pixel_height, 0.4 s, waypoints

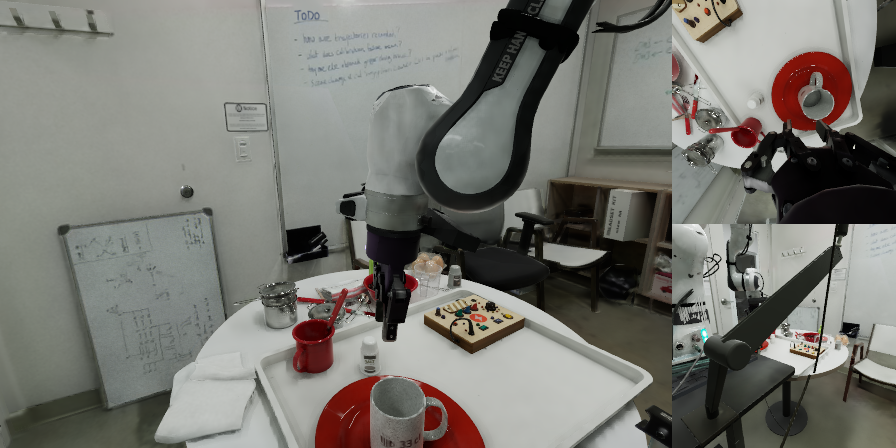R 65 285 450, -7 100 3, 7 3 -100, 45. Camera 480, -1 26 97, 100 4 0

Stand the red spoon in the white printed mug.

R354272218492453516501
